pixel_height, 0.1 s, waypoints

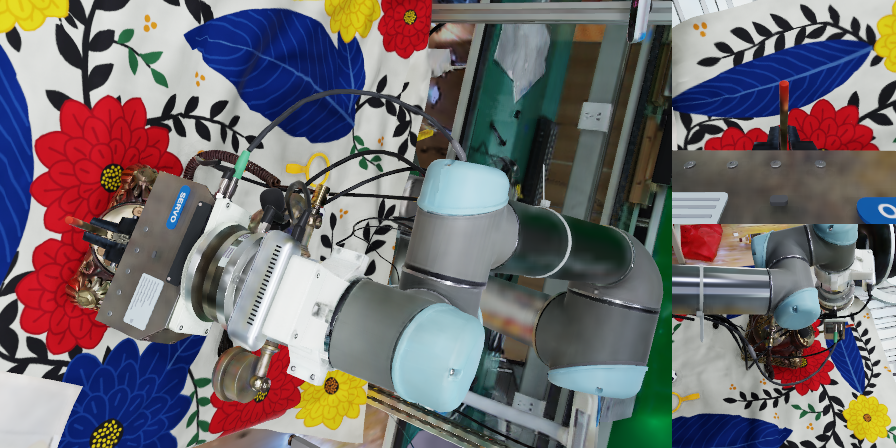R 292 521 -197, -18 98 13, 56 -1 83, 6. Camera 649, 75 58 -33, 61 -79 0

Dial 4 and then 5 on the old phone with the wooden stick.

R118142115489459475494
